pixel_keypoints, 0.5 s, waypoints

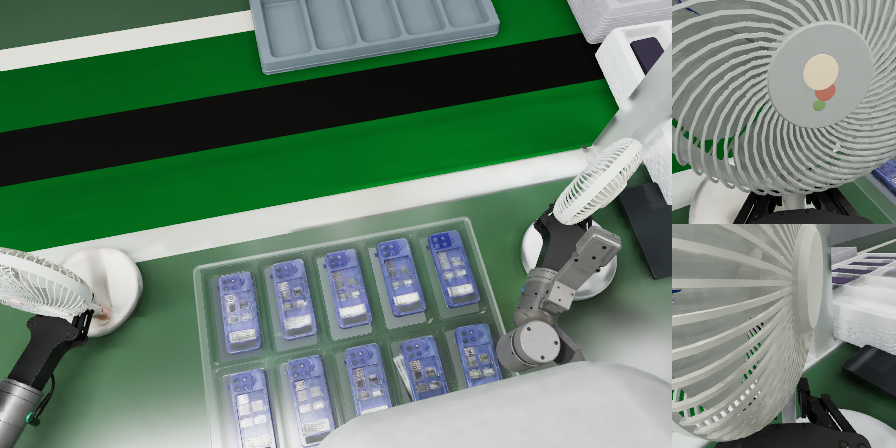R 378 -32 877, 43 -80 41, 89 45 -7, 18. L -378 105 811, 31 -81 50, 94 17 -31, 19. Camera 887, 0 -39 -92

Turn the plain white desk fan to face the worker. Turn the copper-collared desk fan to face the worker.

R730544435746442438758450439 L176710429234591437222587431
